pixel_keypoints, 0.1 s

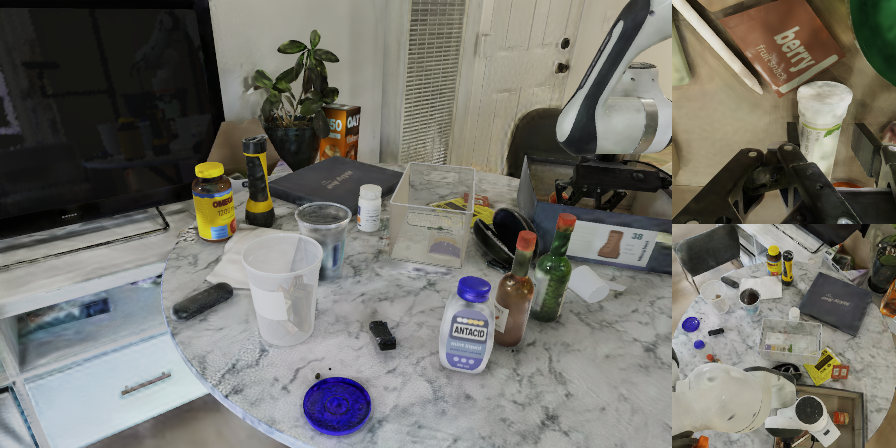R 548 -12 987, 6 79 62, -96 -14 26, 44. Camera 458, 0 -89 -45

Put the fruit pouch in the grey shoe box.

R758422498755493499727488497
